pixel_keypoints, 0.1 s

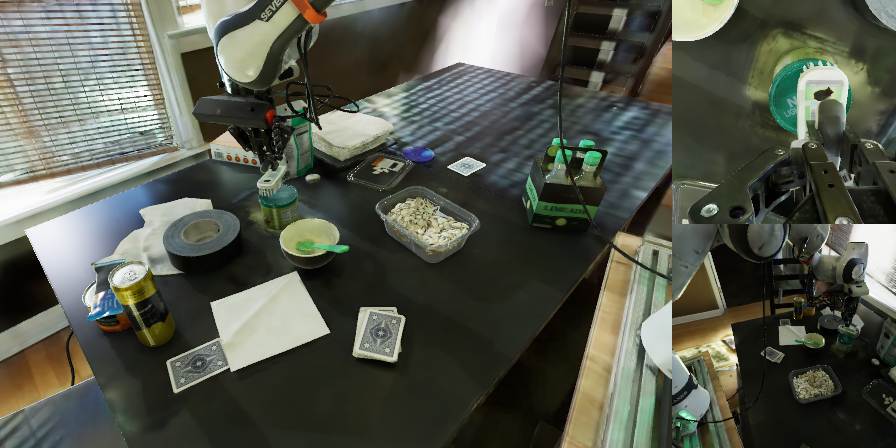R -138 -126 815, 9 71 70, -95 -15 27, 19. Camera 537, -4 -80 -60

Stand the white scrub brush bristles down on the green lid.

R424344513440422515431420509
